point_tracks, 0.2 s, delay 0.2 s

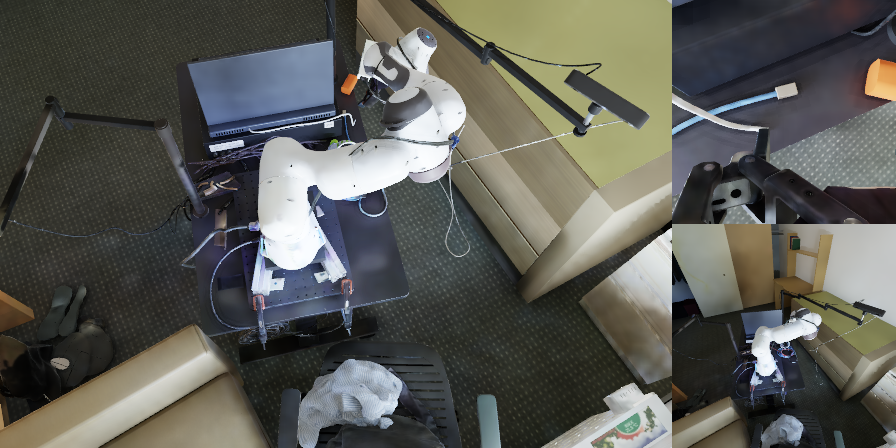R 87 -424 1794, -48 27 84, 20 -90 40, 88. Camera 1473, 0 -45 -90
0: (382.6, 76.8, 1.693)
1: (359.6, 108.1, 1.772)
2: (365.5, 81.8, 1.815)

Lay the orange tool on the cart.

0: (379.1, 71.3, 1.715)
1: (354.2, 99.2, 1.798)
2: (365.0, 74.4, 1.838)
